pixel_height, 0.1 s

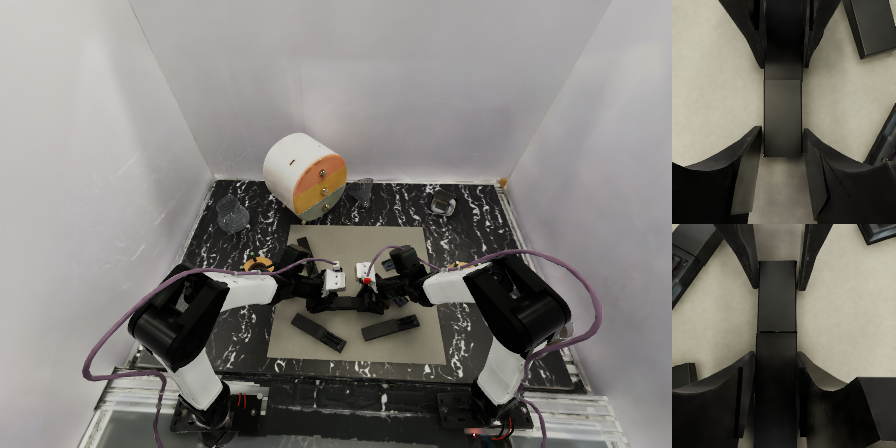R 43 795 346, -88 47 0, 0 0 100, 34. L -26 788 346, 82 57 2, 1 2 -100, 34. Camera 817, -2 78 62, 100 3 0

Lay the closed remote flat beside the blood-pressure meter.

R358302025500499500484 L334302028500500501514
